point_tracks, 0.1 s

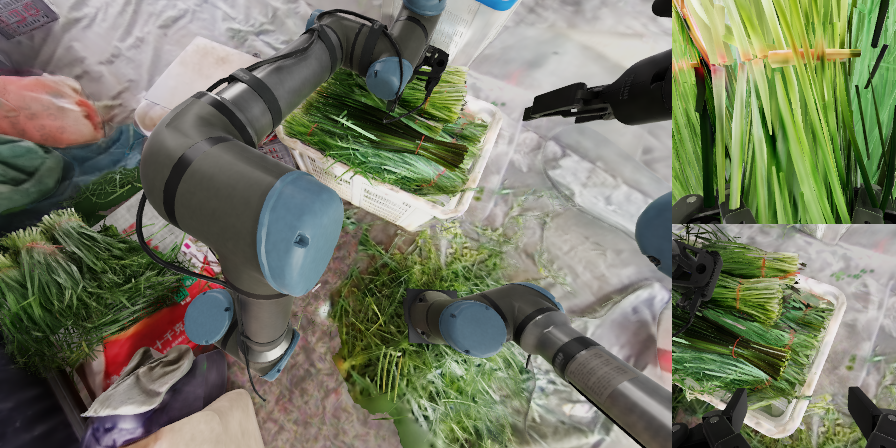R 376 -188 375, 2 -24 97, 100 5 -1, 87. L 187 -390 670, 12 4 99, -36 93 1, 70. Camera 942, -2 -28 -96
0: (646.3, 91.6, 0.258)
1: (520.4, 114.9, 0.375)
2: (581.8, 117.7, 0.375)
10: (403.3, 70.6, 0.551)
11: (390.5, 112.8, 0.670)
12: (401.0, 85.8, 0.670)

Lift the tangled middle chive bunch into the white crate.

0: (646.4, 91.6, 0.258)
1: (520.4, 114.9, 0.375)
2: (581.9, 117.6, 0.375)
10: (403.3, 70.6, 0.551)
11: (392.4, 107.8, 0.670)
12: (399.1, 90.8, 0.670)
